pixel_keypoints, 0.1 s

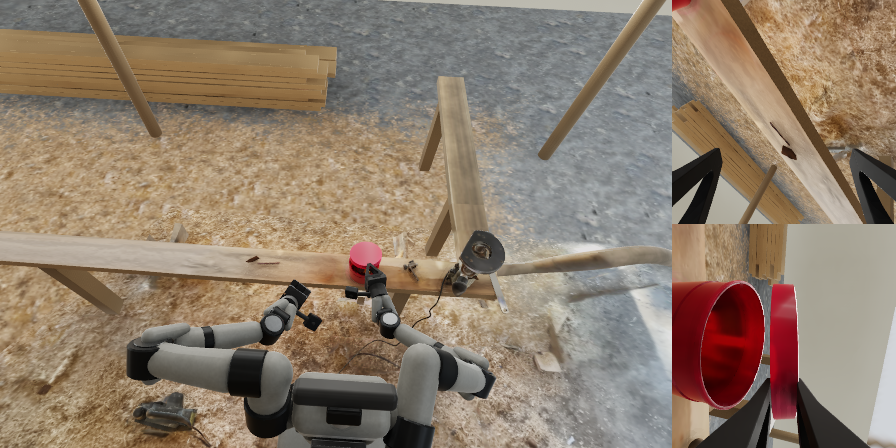R 120 155 1336, -20 -68 70, -4 -71 -70, 16. L -140 247 1211, 2 5 100, -57 82 -3, 89. Camera 1357, 2 -53 -85

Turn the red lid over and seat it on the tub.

R542607499532569495533563504 L452622501447636501468591500
